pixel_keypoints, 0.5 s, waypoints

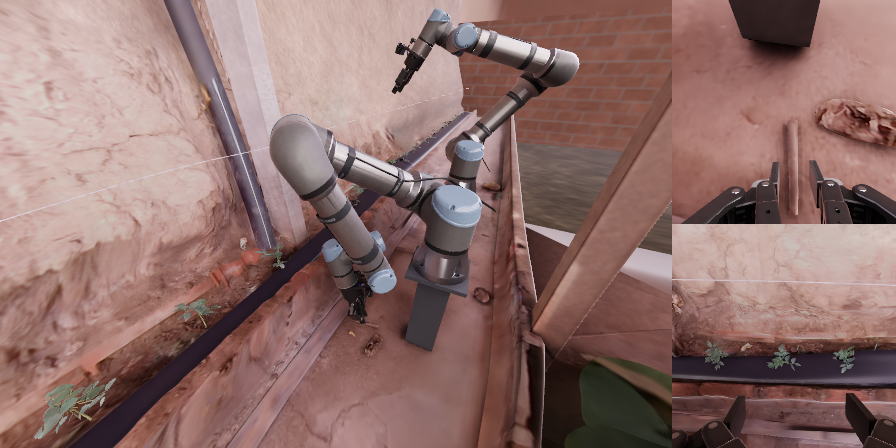R 282 -619 1202, -42 64 64, 47 -45 76, 88. L 99 340 929, 35 86 37, -30 48 -83, 31. Camera 690, 0 -86 -50

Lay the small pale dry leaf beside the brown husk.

L516589478526637473528618484
